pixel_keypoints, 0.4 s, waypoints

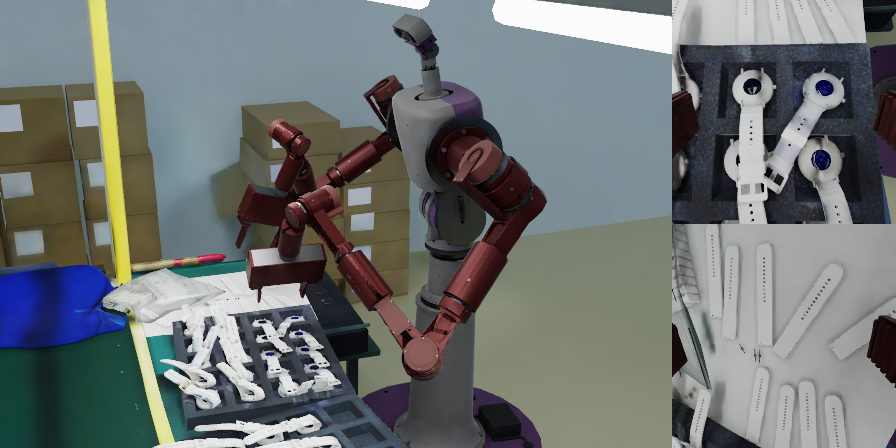R -207 55 2012, -41 83 37, 81 15 56, 92. L -125 158 1747, -16 59 79, 96 -8 25, 92. Base. Camera 861, 0 -94 -34

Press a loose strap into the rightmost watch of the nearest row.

R438475500409529505433534494 L450562500460602497430607503 B500500500
